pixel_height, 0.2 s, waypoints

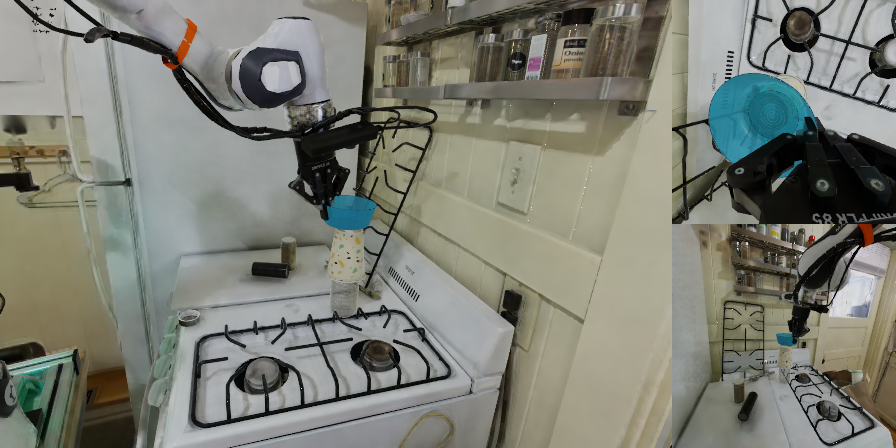R -10 223 710, 19 98 11, -83 22 -52, 3. Camera 496, 2 33 95, 100 -5 0

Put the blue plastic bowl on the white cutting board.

R328204293499500500497
